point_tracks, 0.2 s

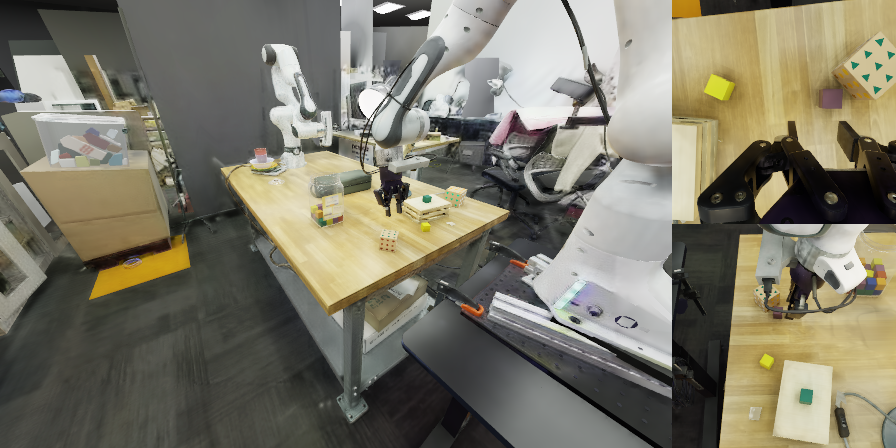R 206 -43 828, 15 95 27, -89 25 -37, 44. Camera 461, -3 -87 -49
0: (391.0, 177.9, 0.796)
1: (401.1, 209.8, 0.840)
2: (386.6, 213.8, 0.816)

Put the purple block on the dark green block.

0: (388.1, 179.6, 0.794)
1: (398.9, 211.6, 0.835)
2: (384.3, 215.7, 0.811)
